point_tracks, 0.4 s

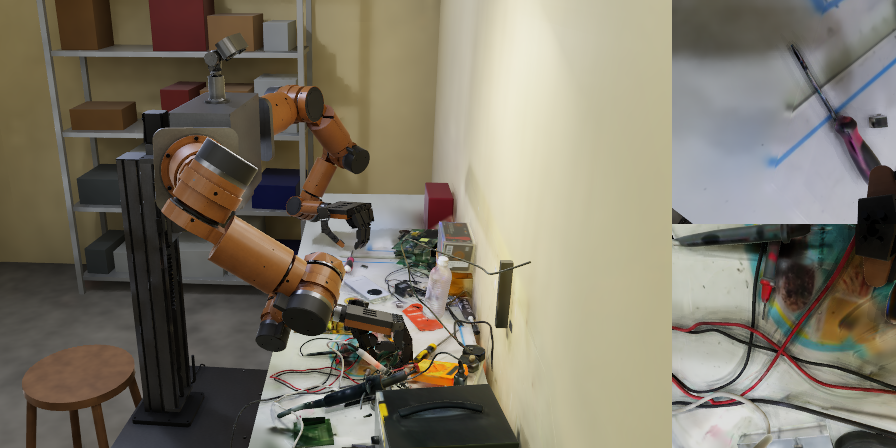R 122 360 1749, -5 96 29, -75 -23 62, 46, tips -94 -72 150, -115 -135 145, -81 -144 148, -37 -90 43, -19 -109 35. L 54 74 2350, 5 100 -4, 100 -5 -2, 41, tips -96 76 147, -97 118 153, -72 134 149, -37 90 42, -18 109 35. Camera 951, 0 -94 -34
0: (386.1, 319.6, 1.714)
1: (393.0, 366.1, 1.729)
2: (372.8, 357.1, 1.770)
3: (-0.094, -0.072, 0.150)
4: (-0.115, -0.135, 0.145)
5: (-0.081, -0.144, 0.148)
6: (-0.037, -0.090, 0.043)
7: (-0.019, -0.109, 0.035)
10: (349.8, 211.0, 2.354)
11: (360.0, 244.7, 2.349)
12: (342.7, 245.5, 2.350)
13: (-0.096, 0.076, 0.147)
14: (-0.097, 0.118, 0.153)
15: (-0.072, 0.134, 0.149)
16: (-0.037, 0.090, 0.042)
17: (-0.018, 0.109, 0.035)

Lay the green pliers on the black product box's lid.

0: (385.0, 316.2, 1.712)
1: (391.6, 362.5, 1.727)
2: (372.1, 354.0, 1.767)
10: (349.8, 211.1, 2.354)
11: (359.9, 244.7, 2.349)
12: (342.7, 245.5, 2.350)
16: (-0.037, 0.091, 0.042)
17: (-0.019, 0.109, 0.034)
